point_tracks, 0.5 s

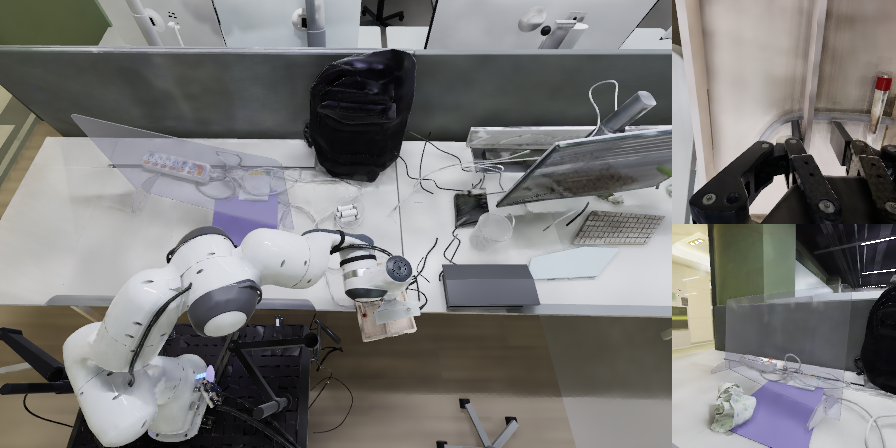R 145 258 1079, -3 44 90, -98 18 -12, 33. Camera 1106, -1 -44 -90
0: (383.7, 289.8, 0.971)
1: (385.1, 296.9, 1.082)
2: (370.5, 300.0, 1.076)

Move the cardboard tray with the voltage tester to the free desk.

0: (383.9, 289.6, 0.980)
1: (386.5, 296.9, 1.090)
2: (371.9, 299.7, 1.085)
